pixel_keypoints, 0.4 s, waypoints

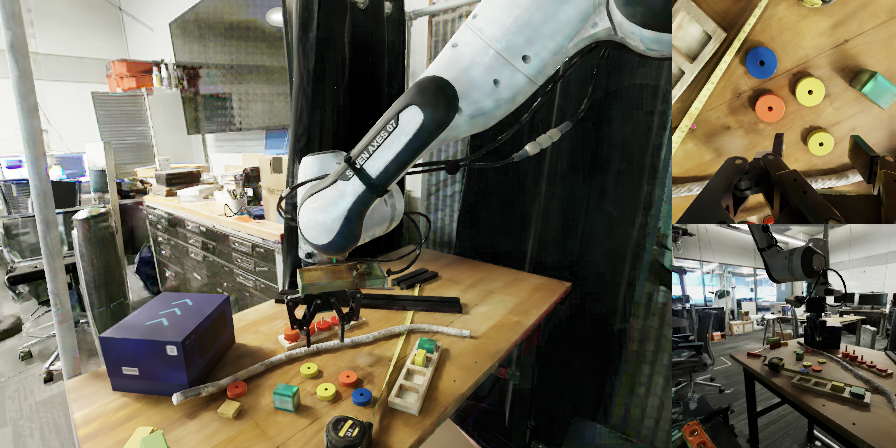R -21 217 664, 1 97 26, -97 7 -24, 54. Camera 471, -5 -97 -25

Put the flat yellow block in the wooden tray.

R392623422418721396384712453
